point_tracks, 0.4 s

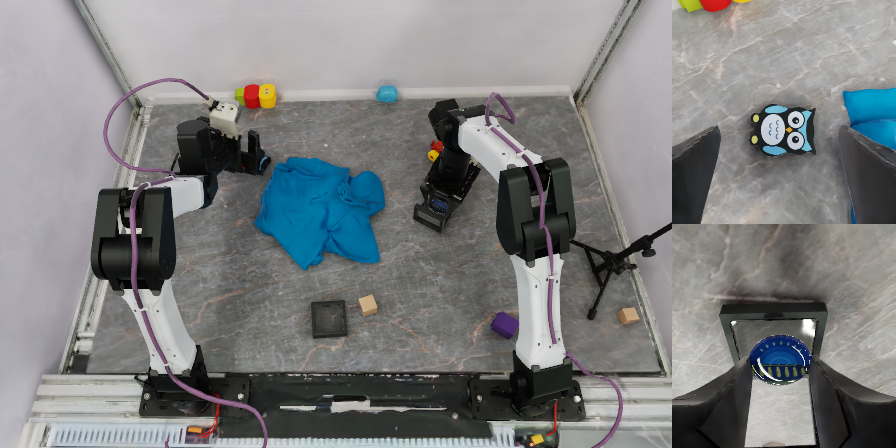R 229 -41 1080, 8 46 89, 84 45 -31, 42. L -209 -173 1101, 33 -56 76, 94 29 -20, 85. Camera 953, -3 -49 -87
0: (446.0, 175.8, 0.974)
1: (426.9, 199.2, 1.089)
2: (452.3, 211.6, 1.070)
10: (215.5, 172.8, 1.010)
11: (264.3, 153.3, 1.091)
12: (222.5, 141.4, 1.112)

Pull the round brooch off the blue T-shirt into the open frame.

0: (446.0, 175.9, 0.974)
1: (424.2, 198.0, 1.092)
2: (455.0, 213.0, 1.068)
10: (215.5, 172.8, 1.010)
11: (264.4, 153.3, 1.091)
12: (222.5, 141.4, 1.112)
